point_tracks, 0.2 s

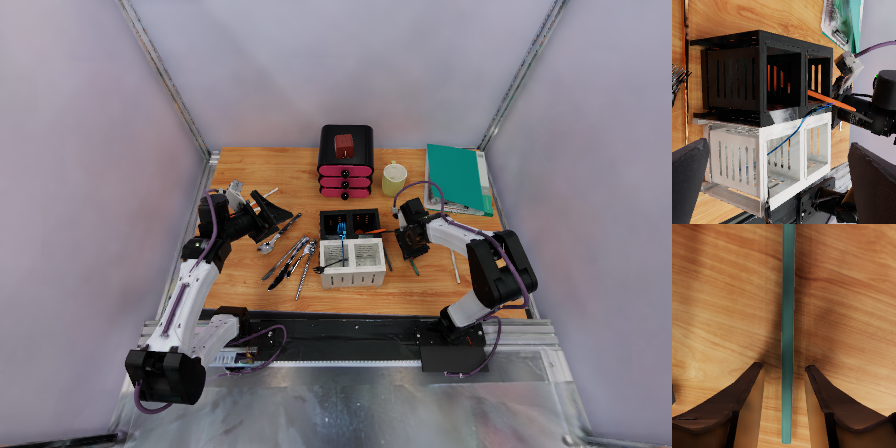R 246 105 1014, -6 27 96, 95 -28 14, 24. L -153 -9 837, 60 -38 71, 57 -43 -70, 84. Camera 943, -2 -52 -86
0: (421.0, 248.2, 0.899)
1: (403.1, 257.2, 1.011)
2: (415.1, 253.3, 1.017)
10: (245.9, 238.4, 0.752)
11: (289.4, 212.1, 0.801)
12: (273.0, 228.5, 0.874)

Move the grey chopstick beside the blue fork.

0: (421.0, 247.7, 0.902)
1: (402.8, 256.0, 1.014)
2: (414.8, 252.1, 1.021)
10: (245.8, 238.4, 0.752)
11: (289.3, 212.1, 0.801)
12: (273.0, 228.5, 0.874)
